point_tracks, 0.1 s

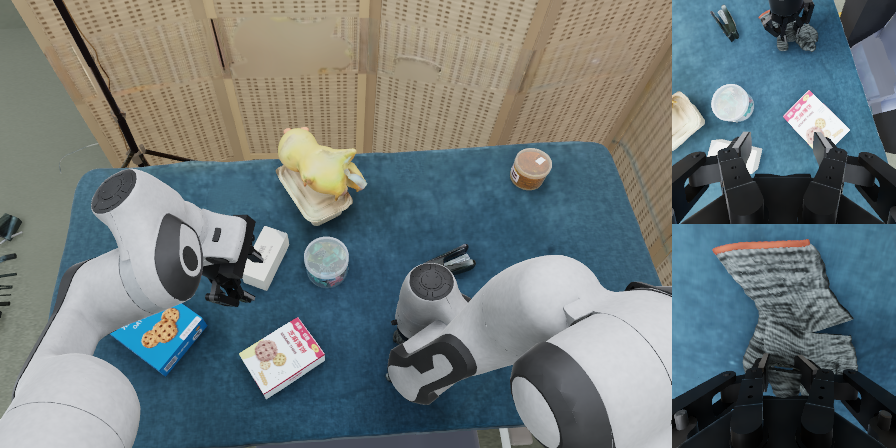R 156 250 1170, 2 49 87, 24 85 -48, 26. L -146 91 965, 39 40 83, -16 91 -37, 60. Camera 1181, -2 -49 -87
0: (417.1, 325.1, 1.065)
1: (407.5, 333.7, 1.181)
2: (414.2, 354.9, 1.158)
10: (210.5, 251.6, 0.866)
11: (245.7, 299.5, 0.950)
12: (255.9, 255.3, 0.980)

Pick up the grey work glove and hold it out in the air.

0: (417.4, 324.2, 1.063)
1: (409.6, 339.0, 1.173)
2: (412.6, 348.2, 1.163)
10: (210.4, 251.8, 0.866)
11: (245.6, 299.7, 0.950)
12: (255.8, 255.5, 0.980)
